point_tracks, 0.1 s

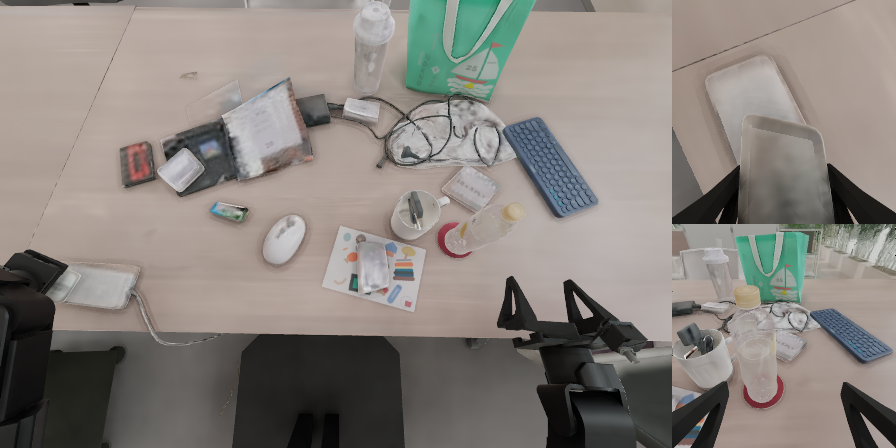R 324 98 421, 6 -85 52, 100 6 -2, 88. L -592 110 543, -42 2 91, 47 -85 24, 61. Camera 625, -1 -29 -96
0: (571.5, 372.9, 0.358)
1: (506.3, 284.0, 0.422)
2: (575.7, 288.1, 0.419)
10: (3.7, 290.1, 0.434)
11: (59.6, 260.2, 0.552)
12: (30.4, 296.0, 0.533)

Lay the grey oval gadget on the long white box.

0: (571.5, 372.8, 0.358)
1: (506.2, 283.9, 0.422)
2: (576.0, 288.1, 0.419)
10: (16.2, 291.6, 0.450)
11: (67.7, 265.3, 0.568)
12: (42.0, 297.1, 0.549)
